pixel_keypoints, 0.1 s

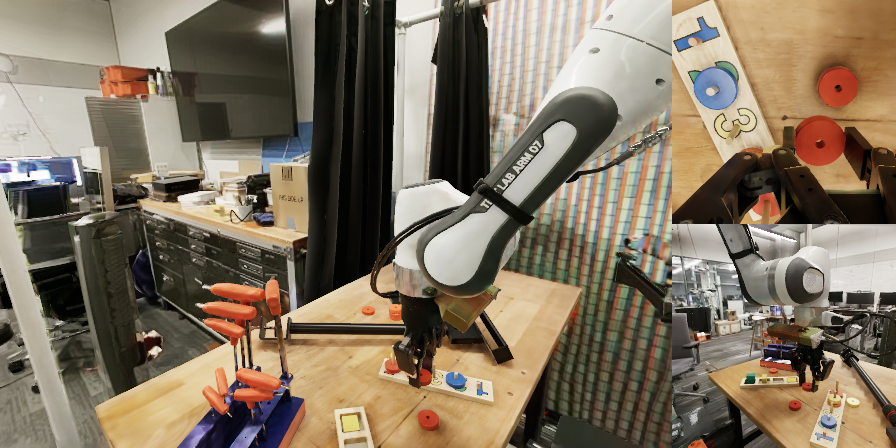R 153 269 588, 7 97 23, -68 21 -71, 36. Camera 475, -3 -97 -24

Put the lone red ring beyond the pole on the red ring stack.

R597659432596747421592759459
